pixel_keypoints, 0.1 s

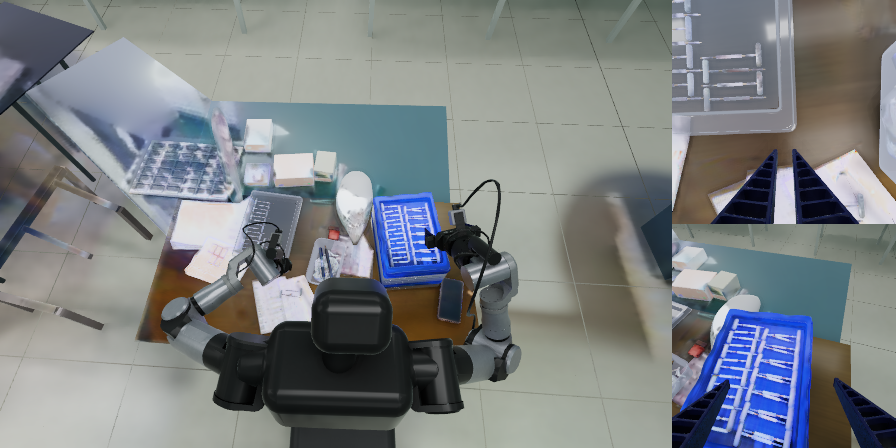R 336 7 1189, -19 -44 88, 97 -22 10, 103. L -211 152 1417, 8 6 99, 98 16 -9, 17. Camera 1381, -1 -46 -89

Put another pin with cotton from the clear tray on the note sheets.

L437535523450538521438534521
